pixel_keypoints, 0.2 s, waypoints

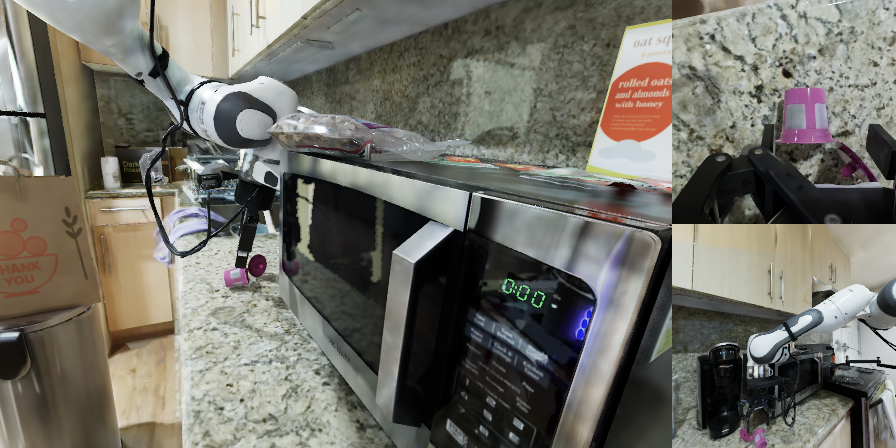R -194 69 670, -28 93 26, -23 -32 92, 68. Camera 321, 6 -96 -27

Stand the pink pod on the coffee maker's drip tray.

R415485495401583491403552500
